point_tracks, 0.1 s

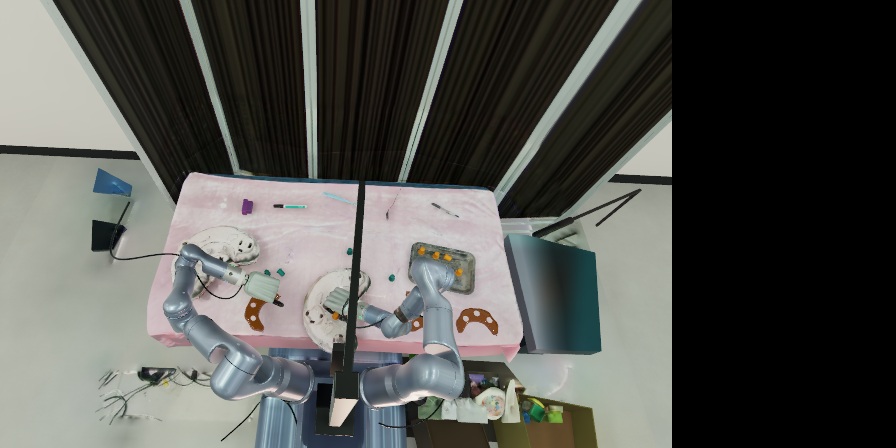R 2 324 1349, -20 77 61, -83 -46 32, 24, tips -20 95 117, -36 119 138, -40 79 98, -51 82 79, -68 78 74. L -236 257 1306, -3 51 86, 94 31 -16, 97, tips -8 64 138, 4 153 140, 15 78 86, 28 81 72, 46 79 68. Camera 1382, 3 -51 -86
0: (343.6, 293.0, 1.276)
1: (341.7, 318.6, 1.342)
2: (331.4, 311.9, 1.356)
3: (-0.020, 0.095, 0.117)
4: (-0.036, 0.119, 0.138)
5: (-0.040, 0.079, 0.098)
6: (-0.051, 0.082, 0.079)
7: (-0.068, 0.078, 0.074)
10: (262.6, 285.7, 1.203)
11: (283.0, 304.6, 1.297)
12: (252.1, 292.9, 1.316)
13: (-0.008, 0.064, 0.138)
14: (0.004, 0.153, 0.140)
15: (0.015, 0.078, 0.086)
16: (0.028, 0.081, 0.072)
17: (0.046, 0.079, 0.068)

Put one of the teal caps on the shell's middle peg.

0: (344.1, 287.7, 1.262)
1: (342.5, 314.0, 1.328)
2: (331.0, 306.2, 1.344)
3: (-0.019, 0.096, 0.117)
10: (262.6, 285.6, 1.204)
11: (283.8, 304.9, 1.297)
12: (251.3, 292.6, 1.316)
13: (-0.008, 0.065, 0.137)
